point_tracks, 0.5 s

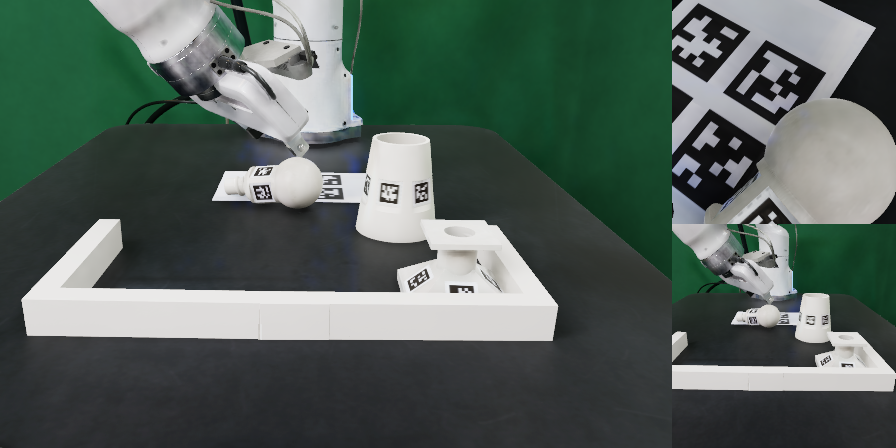R -70 -99 730, 53 57 63, 57 30 -76, 79. Camera 249, 3 -94 -35
0: (203.7, 57.8, 0.655)
1: (253.1, 127.4, 0.768)
2: (296.9, 145.0, 0.693)

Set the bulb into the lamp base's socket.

0: (199.6, 81.6, 0.689)
1: (271.3, 145.5, 0.785)
2: (288.0, 166.8, 0.695)
